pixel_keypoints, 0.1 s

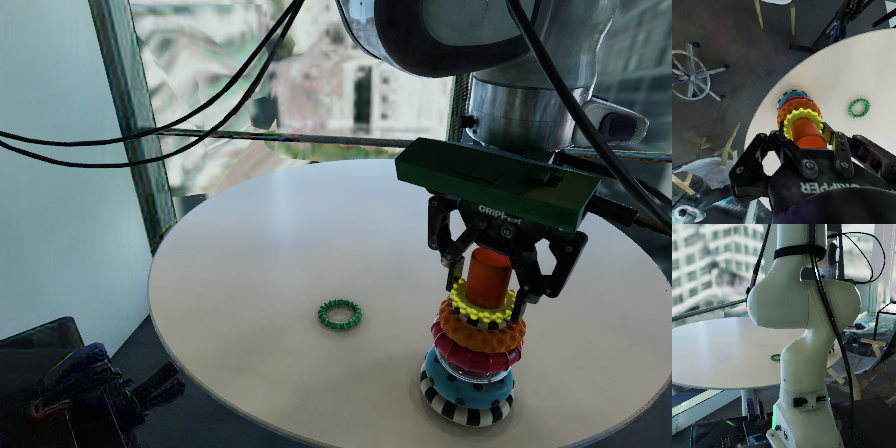R 154 76 438, -1 88 47, -74 -32 59, 66. Camera 417, 0 -88 -47

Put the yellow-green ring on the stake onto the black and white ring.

R670452500672627524624595478
